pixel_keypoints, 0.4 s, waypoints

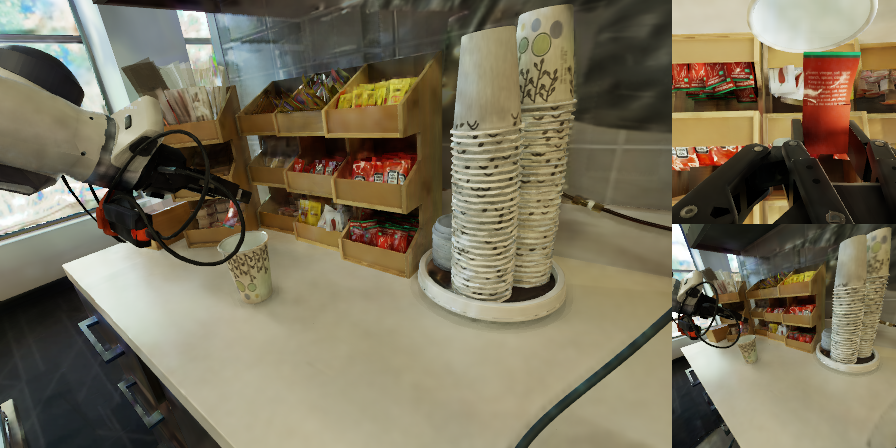R -170 -51 572, 60 20 78, -76 -19 63, 35. Camera 338, -12 -92 -38

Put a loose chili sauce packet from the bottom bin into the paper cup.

R330430479404462498398459462
